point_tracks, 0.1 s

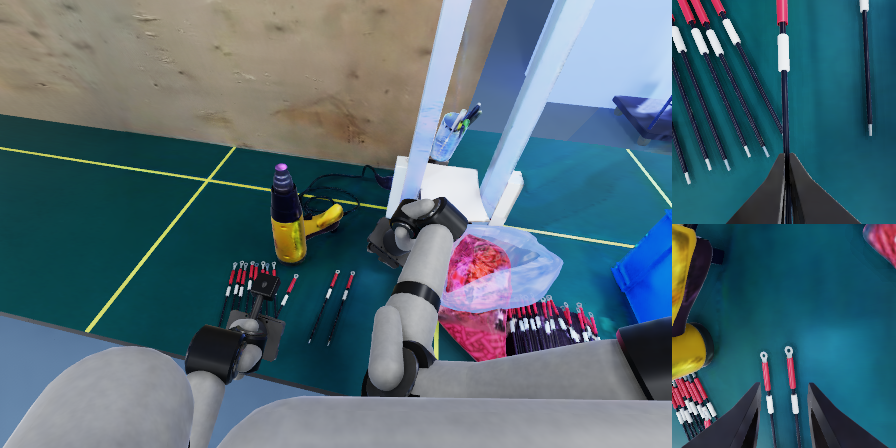R 92 64 756, -33 30 90, 79 61 8, 30. L -136 214 674, 15 20 97, 96 22 -19, 3. Base. Camera 690, 2 -70 -71
0: (403.1, 238.7, 0.648)
1: (367.9, 245.5, 0.753)
2: (384.8, 258.7, 0.758)
10: (244.9, 337.4, 0.557)
11: (274.4, 331.1, 0.671)
12: (264.0, 328.0, 0.676)
base: (0.000, 0.000, 0.000)

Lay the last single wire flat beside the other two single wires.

0: (403.1, 238.8, 0.648)
1: (367.9, 245.6, 0.753)
2: (384.9, 258.8, 0.758)
10: (252.2, 334.0, 0.558)
11: (278.8, 327.6, 0.673)
12: (269.7, 324.7, 0.676)
